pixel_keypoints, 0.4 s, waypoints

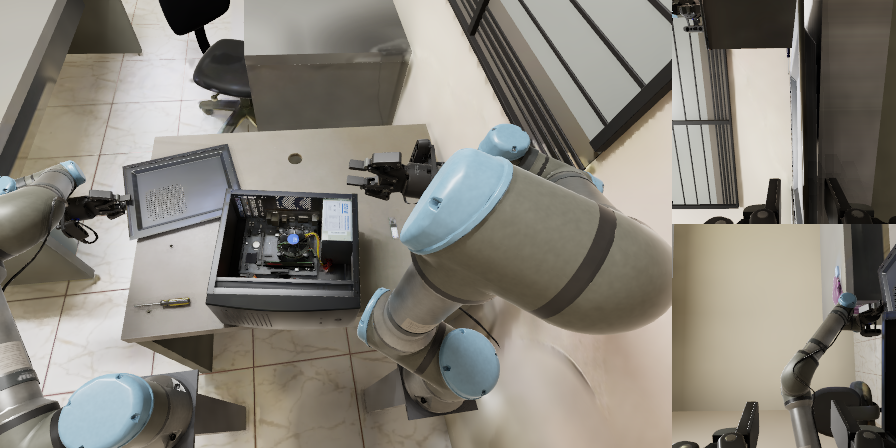R 35 -110 754, -99 -13 0, -6 49 87, 50. L -653 -72 1108, 97 -17 17, -6 50 86, 32. Camera 980, 6 -49 -87

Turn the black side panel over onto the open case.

R571434500518408500515438500 L254474499298471496292460503
